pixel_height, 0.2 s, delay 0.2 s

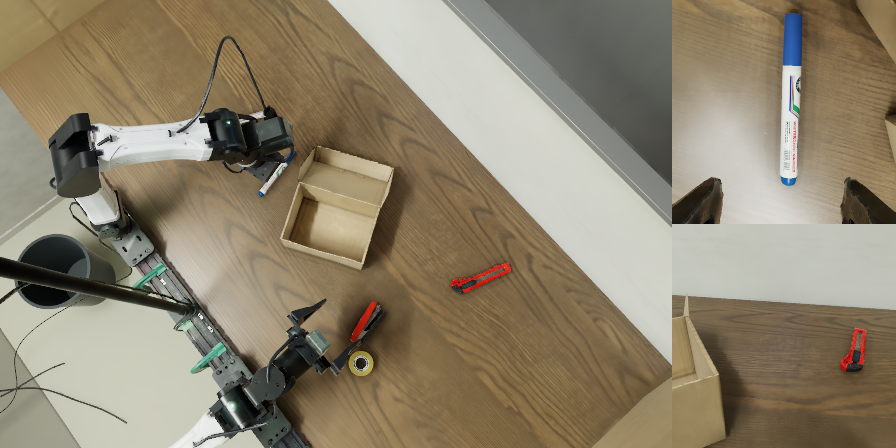R 7 1040 41, 74 11 66, 67 -7 -74, 97. L -156 1096 396, 14 97 20, 81 1 -58, 45. Camera 1225, 0 97 23, 100 0 0

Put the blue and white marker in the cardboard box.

R339324185 L269164102500500500499
